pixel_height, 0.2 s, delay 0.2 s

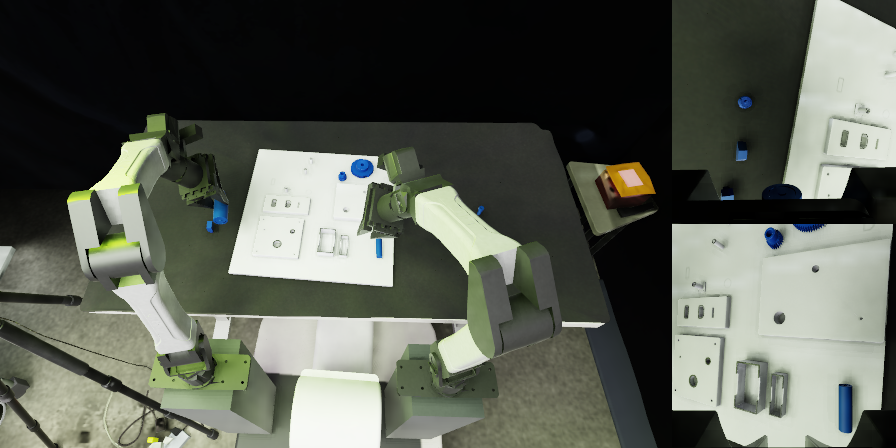R 59 781 452, -38 85 37, 91 42 -2, 30. L -284 793 543, 30 89 33, 93 -35 11, 30. Camera 878, -1 85 52, 100 1 0

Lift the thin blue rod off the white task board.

R376243071502501469498 L189208070499499526470
